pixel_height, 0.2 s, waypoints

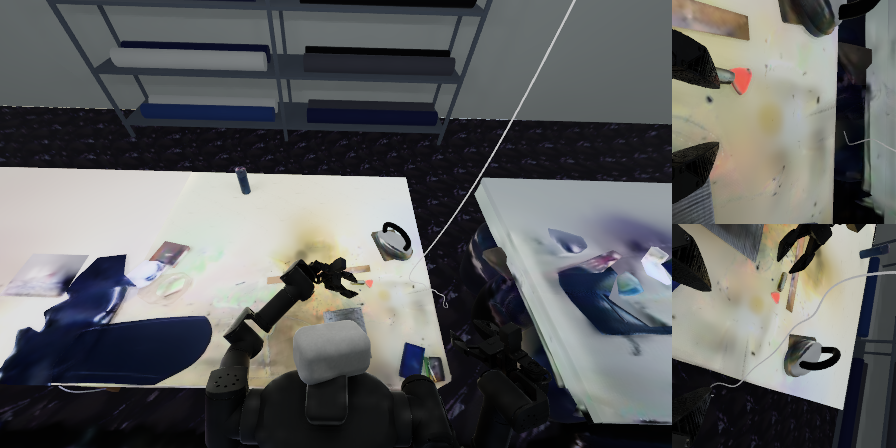R 444 927 330, -29 57 77, 93 -3 38, 92. L 115 1121 561, 78 62 2, 2 0 -100, 54. Camera 1185, 2 77 64, 100 -2 0

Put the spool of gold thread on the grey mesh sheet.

L358278057500504503494
